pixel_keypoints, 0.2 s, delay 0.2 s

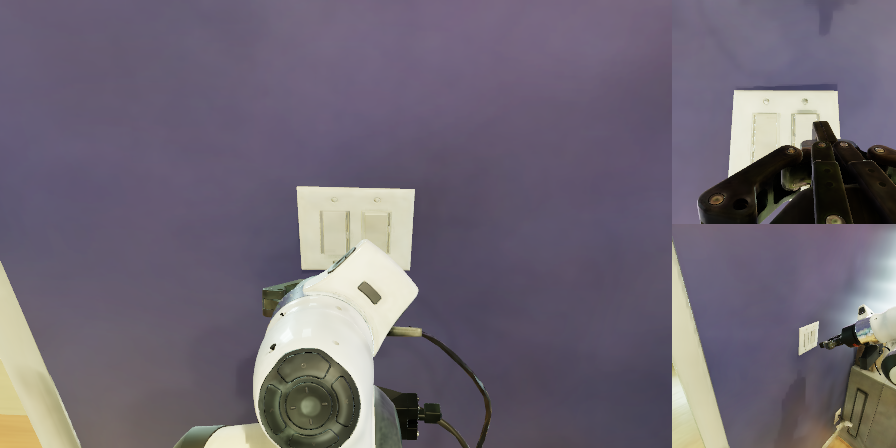R -6 64 937, 3 -16 99, -100 0 3, 1. Camera 1077, -2 -72 -70

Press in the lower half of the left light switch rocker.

R491613555503573549489573549
